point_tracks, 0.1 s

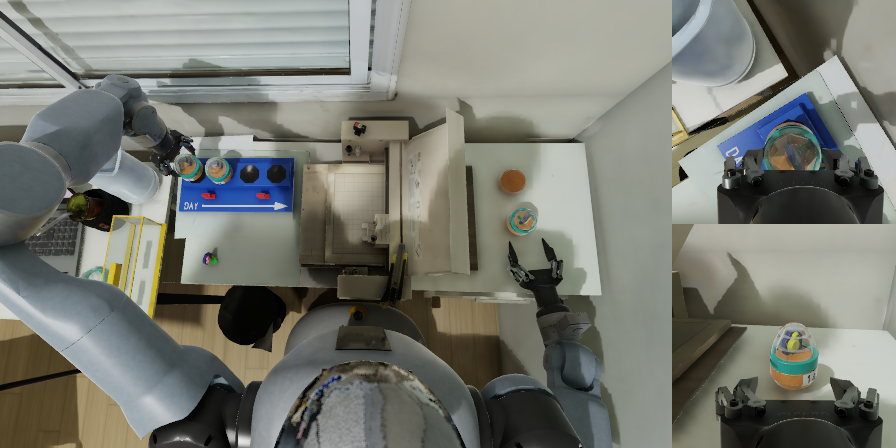R 475 46 954, -7 -85 52, 100 -9 -2, 79. L -386 -152 983, 2 22 98, 53 -83 17, 64. Camera 1002, -5 -22 -97
0: (543.1, 287.6, 0.892)
1: (506.3, 244.3, 0.955)
2: (546.4, 240.6, 0.953)
10: (164.2, 145.2, 0.866)
11: (195.5, 151.8, 0.990)
12: (175.9, 178.0, 0.976)

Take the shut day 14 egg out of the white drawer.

0: (543.1, 287.6, 0.891)
1: (506.0, 244.3, 0.955)
2: (546.5, 240.6, 0.953)
10: (164.3, 146.1, 0.872)
11: (190.8, 159.0, 0.993)
12: (181.2, 172.1, 0.986)
